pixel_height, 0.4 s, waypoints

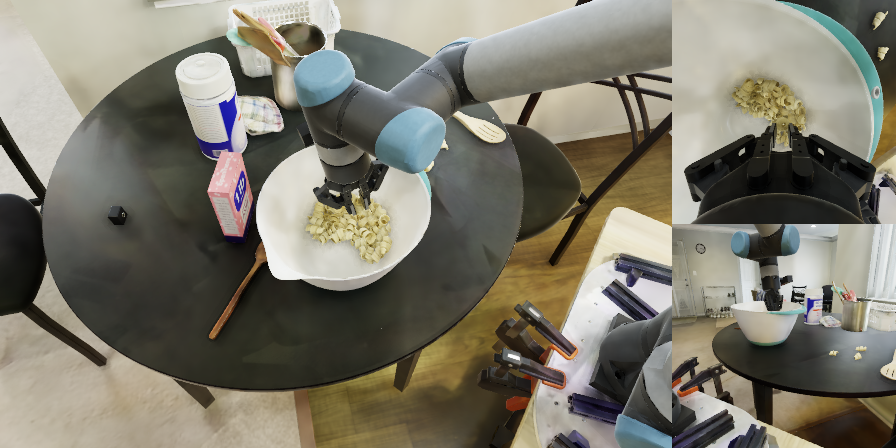R 35 616 484, 19 98 8, 90 -20 40, 18. Camera 732, 0 82 58, 100 0 0

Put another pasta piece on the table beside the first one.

R400150206498500505501
